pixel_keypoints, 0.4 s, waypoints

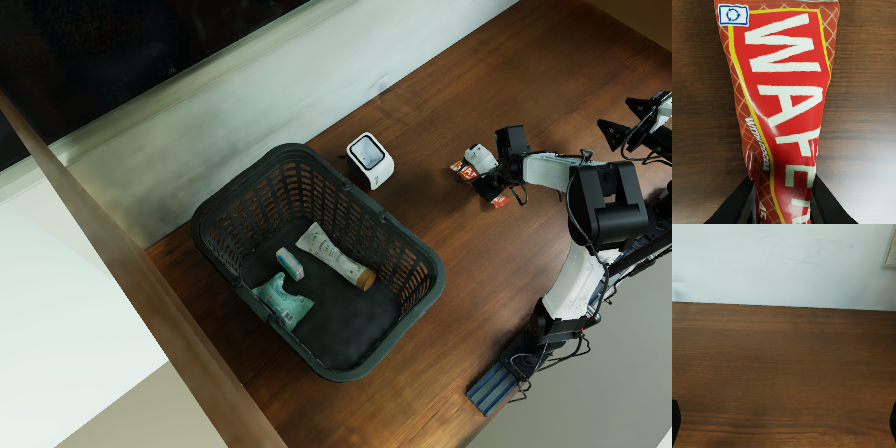R 682 -269 1072, -59 -66 46, 80 -56 22, 100. L 378 -100 1160, -12 9 99, 75 -64 15, 26. Camera 1011, -1 -45 -89

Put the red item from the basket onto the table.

L665432499646438499636451499
